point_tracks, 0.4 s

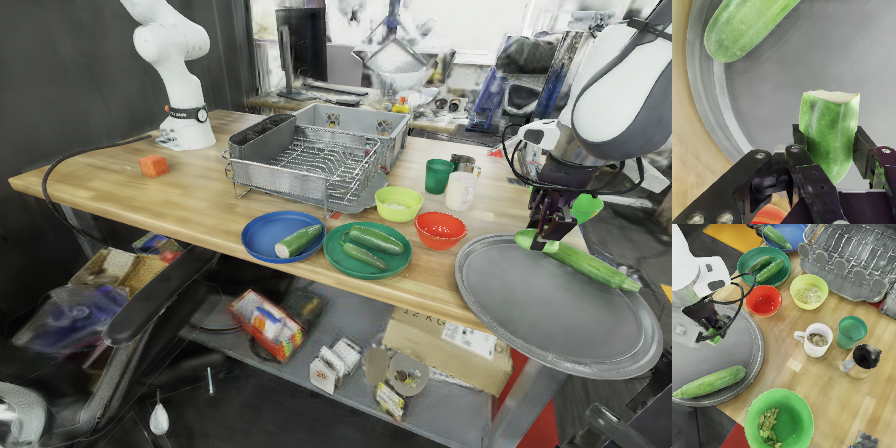R 372 26 607, 0 80 60, -20 59 -79, 37. Camera 436, 2 -83 -55
0: (562.5, 181.1, 0.535)
1: (531.2, 228.6, 0.629)
2: (540.0, 247.6, 0.584)

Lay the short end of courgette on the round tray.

0: (548.3, 224.8, 0.492)
1: (518.7, 279.0, 0.566)
2: (521.8, 287.1, 0.550)
